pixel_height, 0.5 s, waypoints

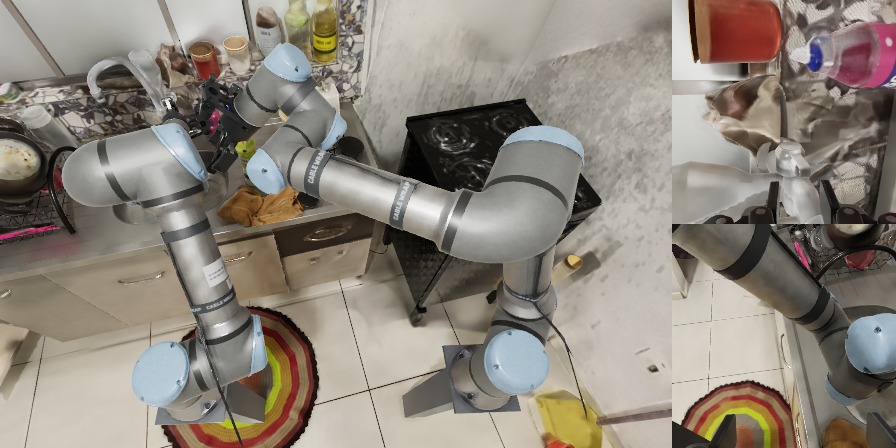R -278 627 560, -66 75 -6, -9 1 100, 88. L -512 804 922, -36 30 89, 11 96 -27, 32. Camera 1039, 1 85 52, 100 -2 0

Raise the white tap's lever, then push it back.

R211157412500500500500 L174105221500500501500
